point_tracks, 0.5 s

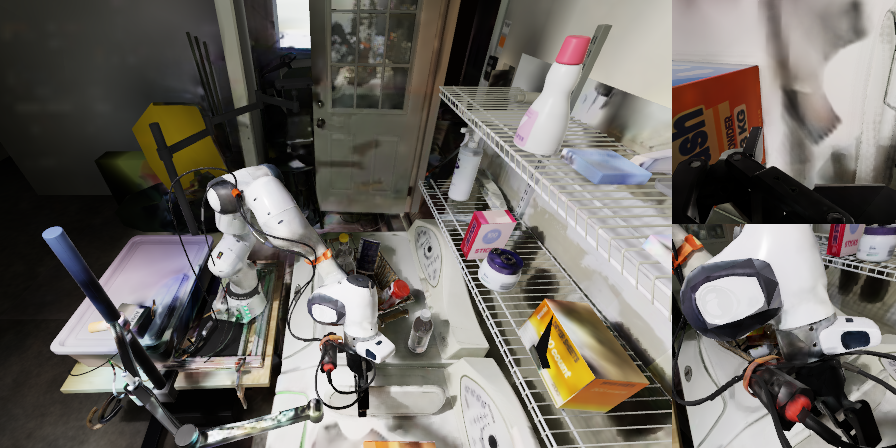R 65 471 818, 2 98 19, 0 -19 98, 84. Camera 1004, 0 -78 -63
0: (360.7, 362.4, 0.796)
1: (362.4, 419.5, 0.767)
2: (359.3, 389.7, 0.869)

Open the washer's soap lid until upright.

0: (365.1, 371.3, 0.779)
1: (366.1, 429.7, 0.752)
2: (362.2, 398.1, 0.853)
